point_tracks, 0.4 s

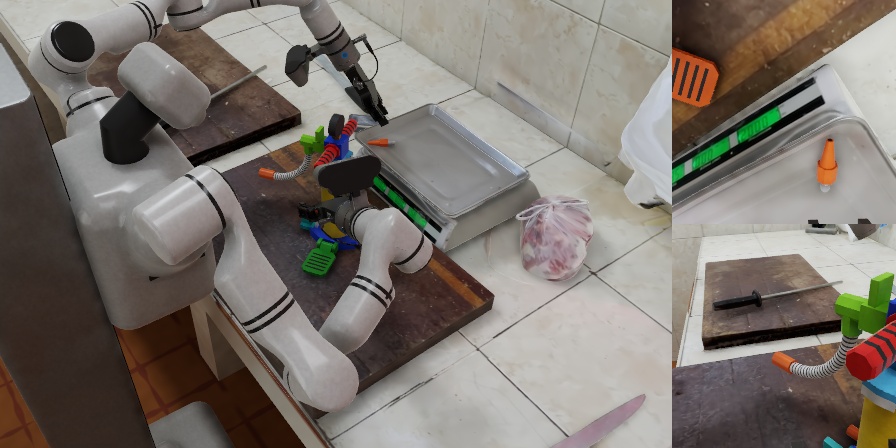R -26 -37 1231, -36 -18 92, 91 -27 30, 61. L 96 -228 1462, 51 64 58, 2 -68 74, 31. Camera 1010, 0 -73 -68
0: (346.6, 214.8, 1.121)
1: (300.1, 209.2, 1.219)
2: (342.4, 197.0, 1.243)
10: (353.7, 71.5, 1.393)
11: (381.6, 108.6, 1.481)
12: (382.4, 122.2, 1.444)

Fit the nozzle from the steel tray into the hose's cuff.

0: (346.6, 214.8, 1.121)
1: (299.8, 209.3, 1.219)
2: (342.6, 197.0, 1.243)
10: (354.8, 74.2, 1.399)
11: (382.0, 111.1, 1.488)
12: (383.0, 124.7, 1.451)
